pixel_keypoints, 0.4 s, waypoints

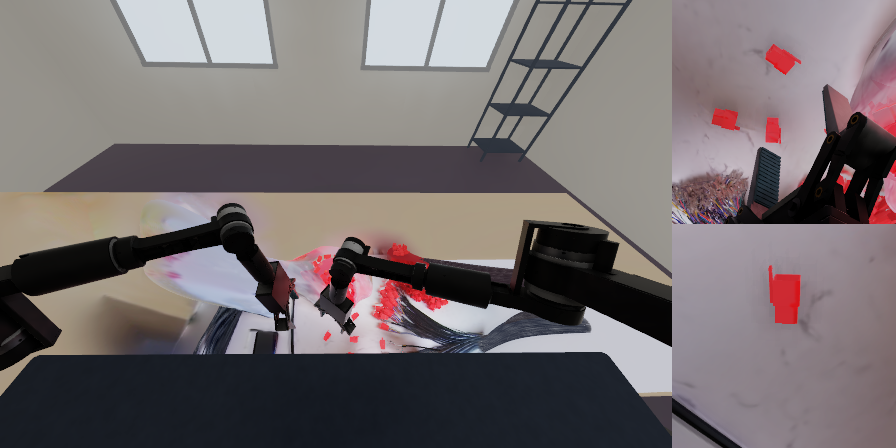R -10 346 768, -7 67 74, 79 49 -37, 81. L -129 269 667, 17 69 71, -1 -72 70, 82. Base. Camera 893, 2 -70 -72

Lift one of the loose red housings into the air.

R498630512487637508507662514 L445614509463618502459663512 B500500500
